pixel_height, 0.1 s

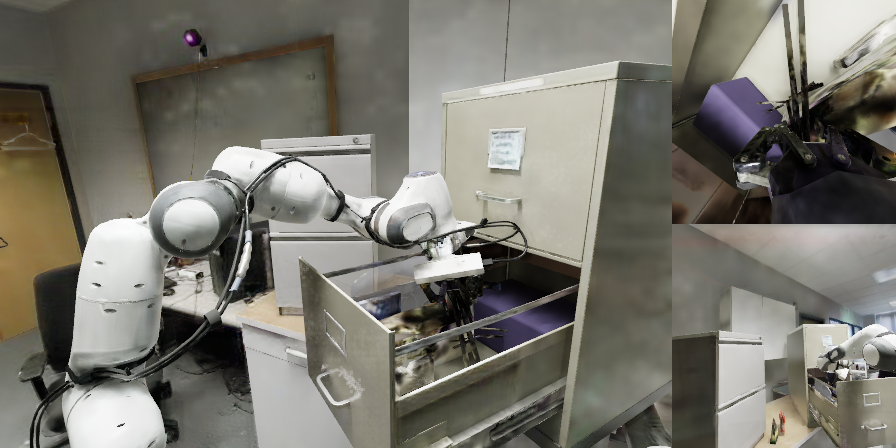R 272 411 737, 29 95 8, -92 26 31, 53. Camera 681, -1 25 97, 100 5 0

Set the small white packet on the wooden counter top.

R458308274500500500501
